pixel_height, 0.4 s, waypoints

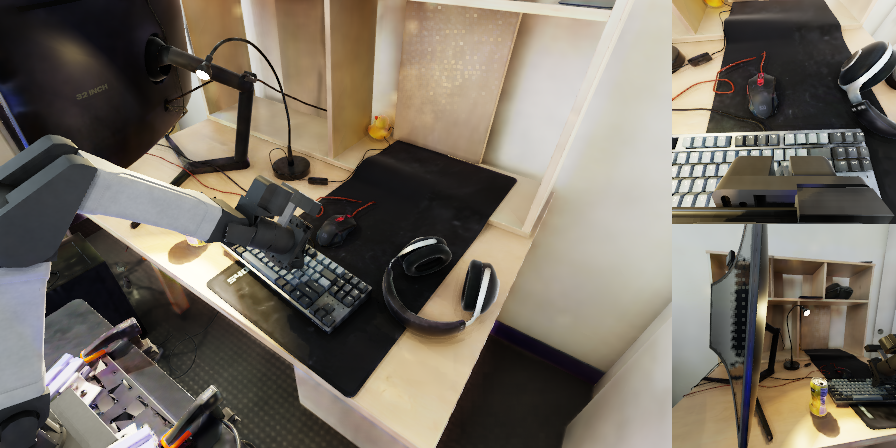R -90 577 544, 49 72 49, 71 0 -71, 0. Camera 621, -1 65 76, 100 2 0

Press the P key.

R300245099509500492500
